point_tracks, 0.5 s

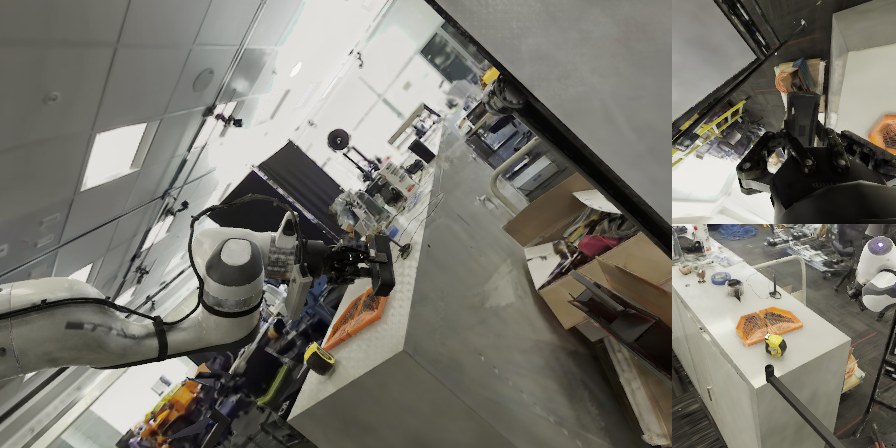R 83 85 688, 97 12 20, -23 65 72, 49. Camera 317, -75 -66 -7
0: (318.8, 260.1, 0.664)
1: (382.9, 256.0, 0.663)
2: (372.1, 275.2, 0.713)

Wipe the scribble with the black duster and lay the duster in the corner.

0: (310.0, 269.7, 0.764)
1: (356.7, 295.4, 0.771)
2: (349.2, 303.5, 0.783)
